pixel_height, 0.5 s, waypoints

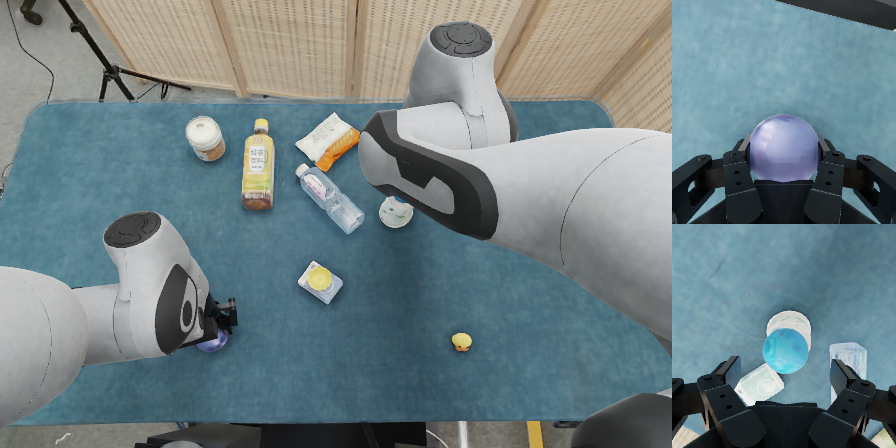R 143 688 367, 0 100 0, -82 0 -57, 78. L -223 808 102, 7 96 -27, -97 0 -25, 49. Camera 842, 1 93 37, 100 -1 0

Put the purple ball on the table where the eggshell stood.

R406188113499500499488 L210334033500500501535
